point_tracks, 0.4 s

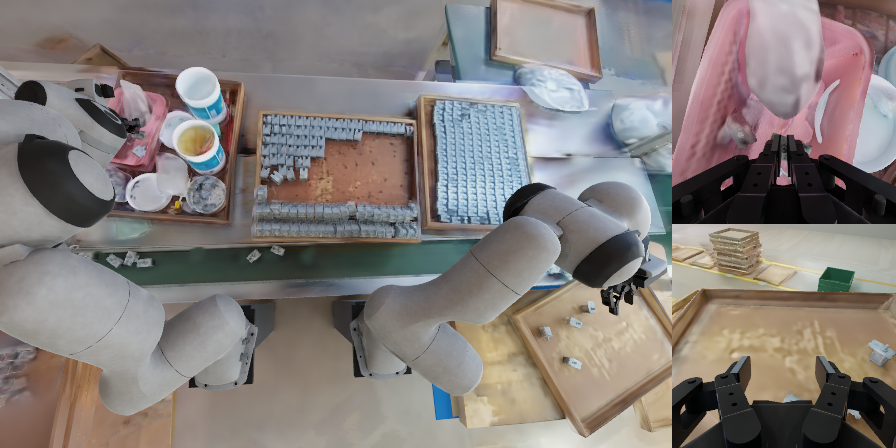R 866 246 909, 35 87 34, -88 43 -20, 58. L -616 -284 904, -7 -12 99, 99 -12 6, 6. Camera 960, 10 -24 -96
0: (620.8, 272.7, 0.868)
1: (630.4, 298.8, 0.917)
2: (612.8, 311.4, 0.901)
10: (104.1, 121.1, 0.785)
11: (136.1, 129.3, 0.905)
12: (127.2, 130.1, 0.903)

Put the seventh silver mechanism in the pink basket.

0: (620.8, 272.7, 0.868)
1: (630.4, 298.8, 0.917)
2: (612.8, 311.3, 0.901)
10: (109.0, 124.9, 0.812)
11: (142.1, 131.0, 0.931)
12: (128.9, 132.4, 0.929)
